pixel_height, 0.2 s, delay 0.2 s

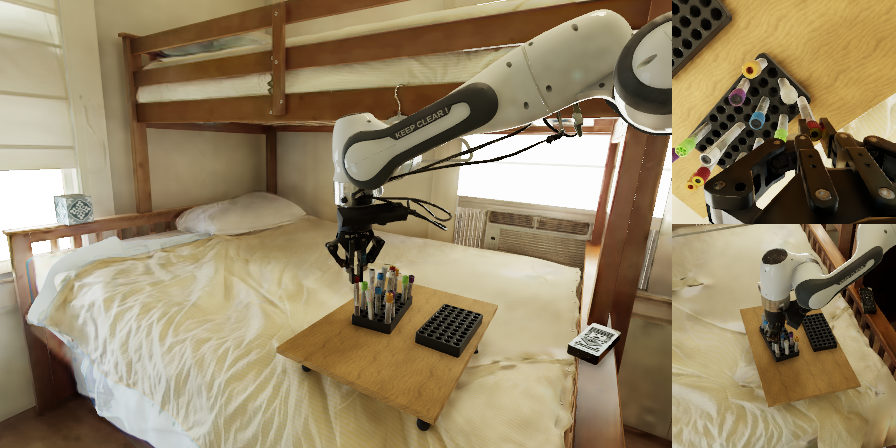R 53 290 765, 6 100 5, -96 7 -28, 16. Camera 617, 1 22 98, 100 -3 0

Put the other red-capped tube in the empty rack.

R366226445497500502484
